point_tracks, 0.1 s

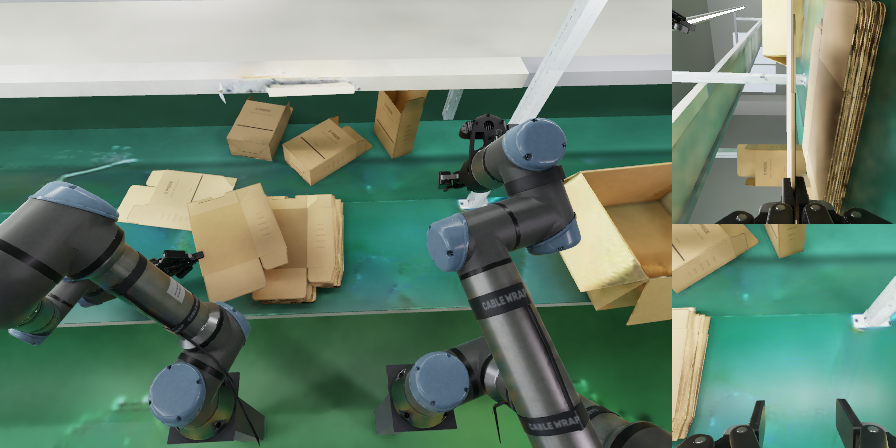R 273 -85 834, -4 9 99, 100 -2 4, 52. L -397 94 1082, 92 -32 22, -1 56 83, 5. Camera 1076, 1 -55 -84
0: (480.3, 173.7, 0.714)
1: (441.7, 186.2, 0.832)
2: (473.5, 185.7, 0.835)
10: (157.3, 270.6, 1.056)
11: (200.9, 258.5, 1.093)
12: (198.4, 254.3, 1.072)

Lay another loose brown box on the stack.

0: (480.4, 173.7, 0.714)
1: (441.6, 186.2, 0.832)
2: (473.6, 185.6, 0.835)
10: (195.4, 250.0, 1.099)
11: (237.2, 246.5, 1.119)
12: (235.8, 243.1, 1.102)
